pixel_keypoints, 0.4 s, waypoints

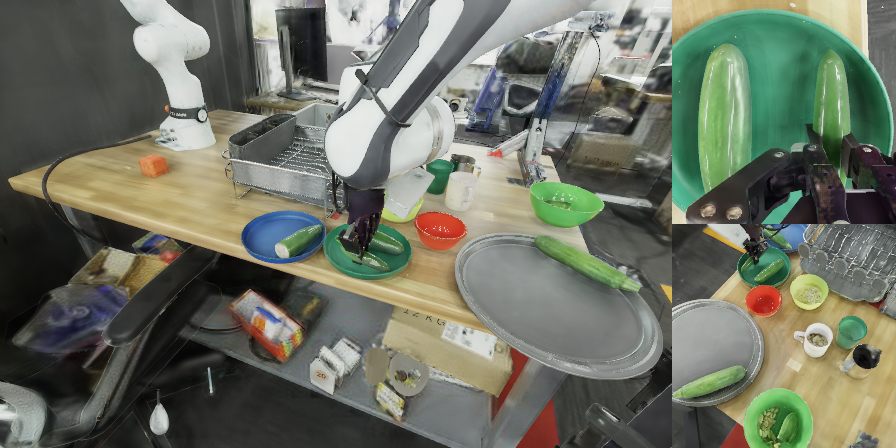R 49 62 645, 1 84 54, -50 47 -72, 18. Camera 436, 2 -83 -55

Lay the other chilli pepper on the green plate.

R524471518524542513517554521
